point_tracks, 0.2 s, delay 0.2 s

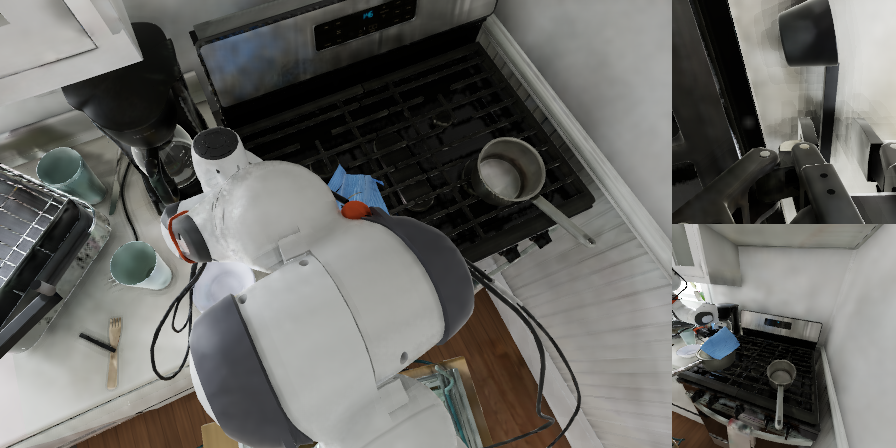R -229 0 928, -13 37 92, -97 16 -20, 27. Camera 894, 2 -35 -94
0: (231.8, 202.3, 0.817)
1: (247.9, 222.3, 0.932)
2: (227.3, 225.5, 0.923)

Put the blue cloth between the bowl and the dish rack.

0: (238.6, 188.7, 0.716)
1: (260.1, 209.7, 0.834)
2: (232.5, 213.0, 0.826)
